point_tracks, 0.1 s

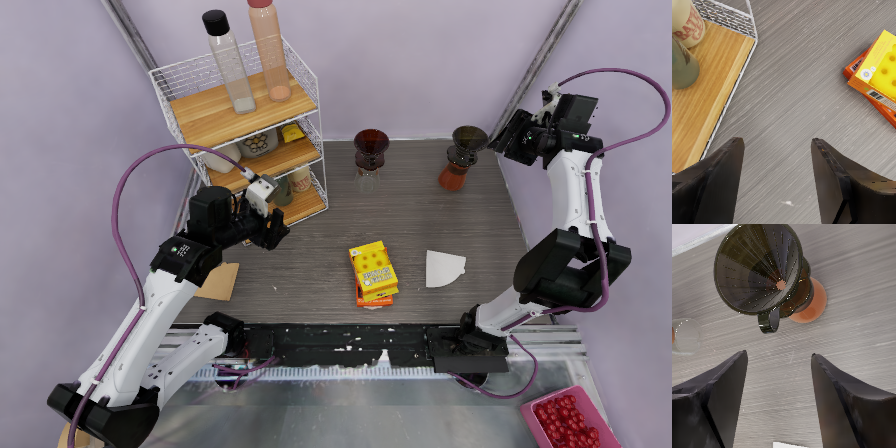R 431 -199 770, -2 -40 91, 93 32 17, 50. L -139 -4 705, 57 -33 75, 77 54 -34, 49. Camera 855, -3 -49 -87
0: (529.6, 157.0, 0.661)
1: (489.6, 143.1, 0.765)
2: (512.0, 152.8, 0.776)
10: (236.6, 241.0, 0.614)
11: (288.1, 230.1, 0.693)
12: (267.8, 214.5, 0.716)

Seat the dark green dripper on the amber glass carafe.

0: (531.1, 171.5, 0.629)
1: (493.4, 152.6, 0.733)
2: (520.3, 158.8, 0.735)
10: (236.6, 240.9, 0.614)
11: (288.3, 230.1, 0.693)
12: (267.6, 214.2, 0.716)
